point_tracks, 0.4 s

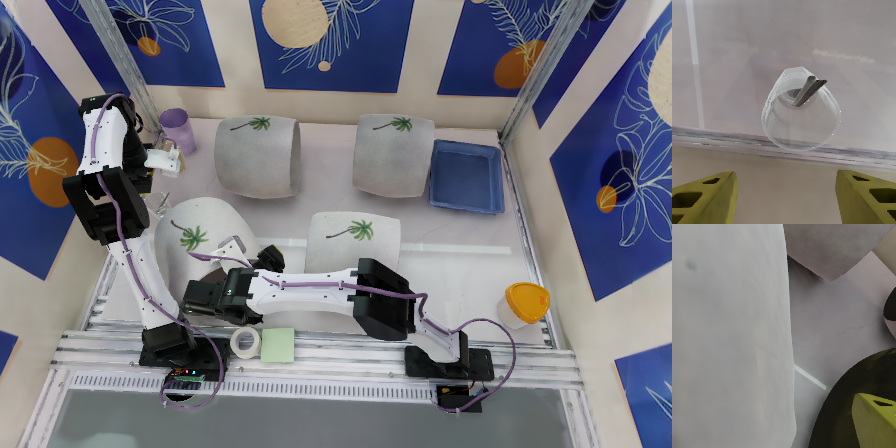R -174 82 856, 2 -42 91, 79 -55 -27, 64. L -493 -110 979, -10 52 85, 12 85 -51, 48. Camera 930, 1 -51 -86
0: (248.0, 290.3, 0.747)
1: (246.6, 269.4, 0.867)
2: (273.7, 250.2, 0.845)
10: (130.9, 150.3, 0.877)
11: (146.0, 192.4, 0.962)
12: (149.4, 171.6, 0.997)

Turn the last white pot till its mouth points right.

0: (247.3, 290.0, 0.743)
1: (244.8, 269.0, 0.863)
2: (272.6, 249.7, 0.842)
10: (130.9, 150.2, 0.878)
11: (146.0, 192.2, 0.962)
12: (149.4, 171.5, 0.997)
